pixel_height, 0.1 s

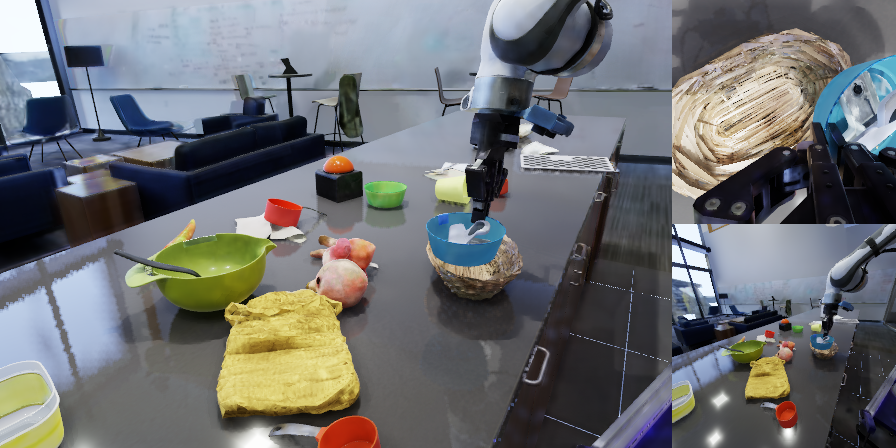R 231 263 671, -14 97 -19, -62 -24 -75, 4. Camera 399, -1 37 93, 100 4 0

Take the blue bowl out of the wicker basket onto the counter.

R469222136499489501496
